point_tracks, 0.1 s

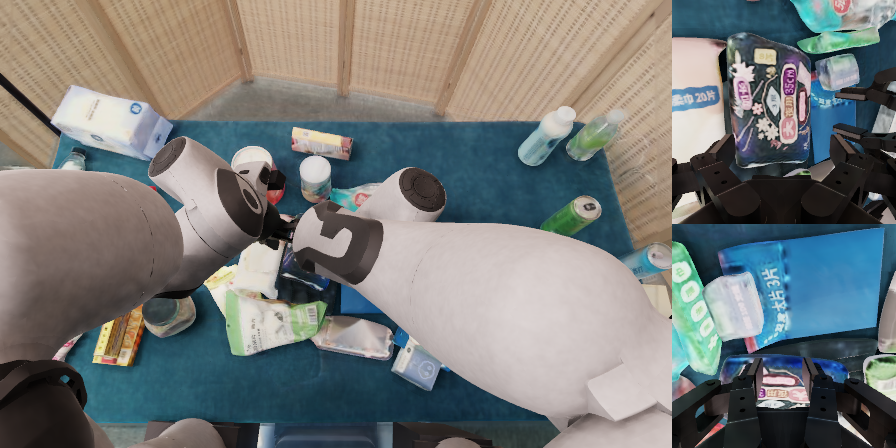R 22 58 808, -28 32 91, -18 91 -37, 36. L -84 42 788, 44 41 80, 88 -2 -47, 85. Camera 851, 2 -38 -93
0: (367.3, 235.1, 0.699)
1: (349.1, 239.6, 0.818)
2: (344.6, 265.0, 0.797)
10: (258.7, 220.3, 0.691)
11: (316.7, 245.3, 0.763)
12: (273.3, 244.9, 0.812)

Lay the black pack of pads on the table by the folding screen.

0: (367.4, 235.1, 0.699)
1: (349.2, 239.4, 0.818)
2: (344.5, 265.0, 0.797)
10: (261.0, 217.3, 0.696)
11: (318.6, 243.3, 0.766)
12: (275.4, 243.0, 0.817)
